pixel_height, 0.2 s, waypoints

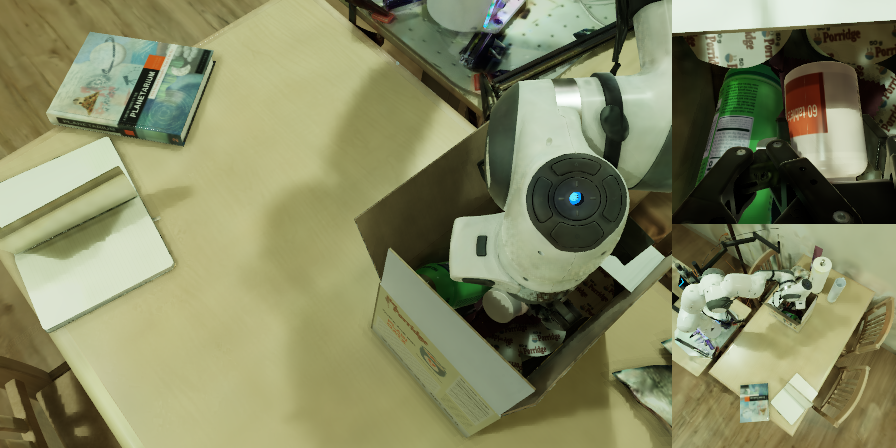R 233 695 255, 18 97 15, 61 2 -79, 51. Camera 833, 0 89 45, 100 0 0

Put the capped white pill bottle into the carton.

R521290140499497498521
